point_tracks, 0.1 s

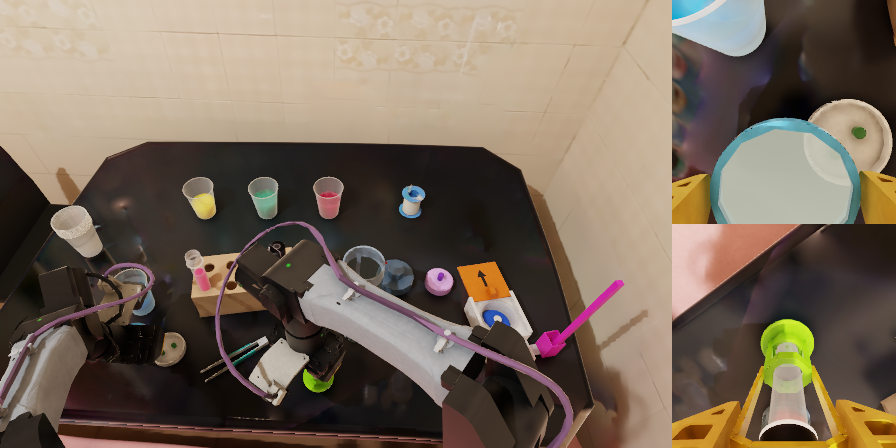R -43 215 676, 0 65 76, -82 -43 37, 44. L -365 209 764, -2 27 96, 100 8 0, 71. Camera 788, 0 -64 -77
0: (304.8, 324.1, 0.584)
1: (325.4, 371.2, 0.664)
2: (293.2, 348.9, 0.687)
10: (97.4, 340.0, 0.648)
11: (157.3, 342.8, 0.764)
12: (106.8, 338.8, 0.764)

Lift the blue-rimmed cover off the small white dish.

0: (298.7, 336.8, 0.592)
1: (316.5, 368.4, 0.684)
2: (306.8, 361.5, 0.692)
10: (85.8, 358.5, 0.642)
11: (147.2, 359.3, 0.756)
12: (100.1, 355.0, 0.758)
